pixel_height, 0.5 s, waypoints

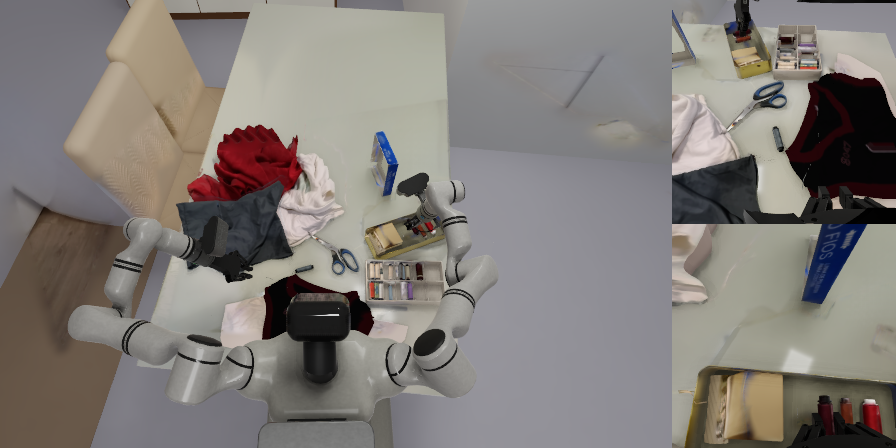R 249 1158 619, -9 97 23, 89 -3 46, 14. L -253 1059 416, 57 82 1, 1 0 -100, 16. Camera 1221, 0 88 47, 100 0 0

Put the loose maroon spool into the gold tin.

R416229041498509502486 L248272162500500500501
